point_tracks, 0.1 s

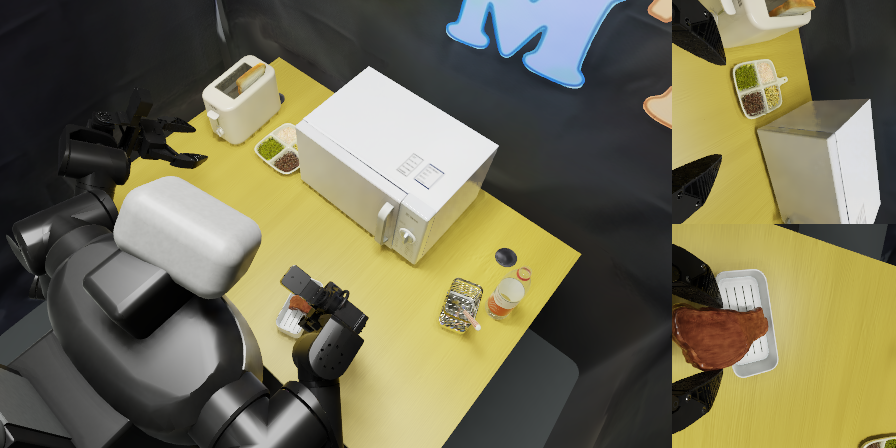R -51 194 1165, -25 9 96, 59 -77 23, 66. L -334 -201 1224, 73 -3 68, 44 79 -44, 92. Camera 1194, -1 -50 -86
0: (326.4, 308.8, 1.049)
1: (303.8, 319.3, 1.155)
2: (325.4, 290.3, 1.174)
10: (157.4, 140.3, 1.143)
11: (211.3, 160.6, 1.199)
12: (197.2, 128.9, 1.249)

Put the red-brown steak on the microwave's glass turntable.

0: (327.9, 303.2, 1.022)
1: (310.1, 306.0, 1.133)
2: (321.8, 290.3, 1.143)
